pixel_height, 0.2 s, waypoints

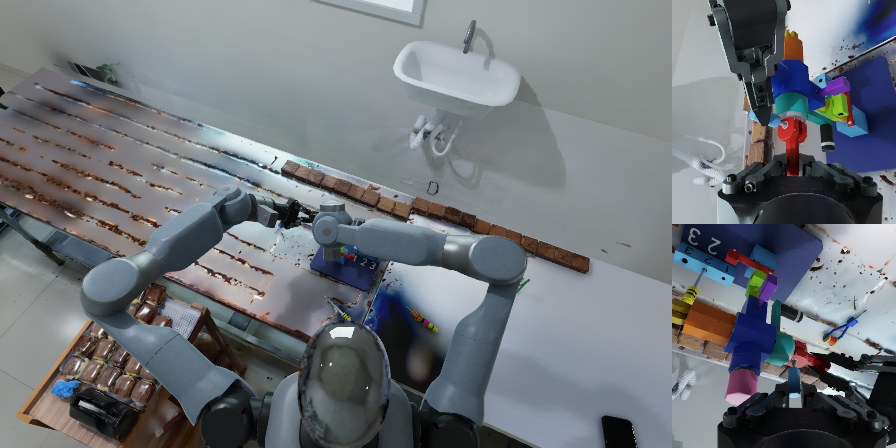R -15 986 711, -8 73 68, -100 -3 -8, 12. L -46 1035 730, 70 63 32, -32 69 -65, 14. Camera 1229, 1 83 56, 100 -2 0

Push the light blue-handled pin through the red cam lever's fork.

R325214240500500500488 L315217194500500500486
